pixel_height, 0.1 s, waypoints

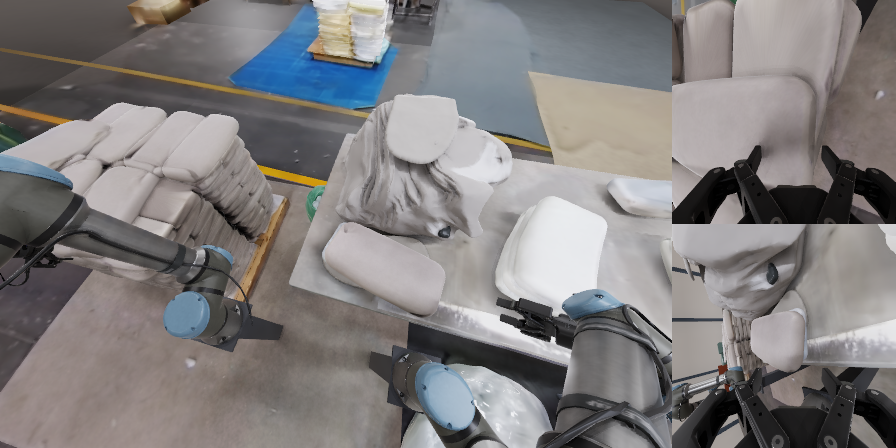R 456 626 83, -65 61 45, 50 79 -35, 88. L -1007 719 321, 2 92 39, -6 39 -92, 88. Camera 848, 0 86 50, 100 0 0

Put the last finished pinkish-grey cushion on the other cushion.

R498309222500500500500 L063259129500501500499
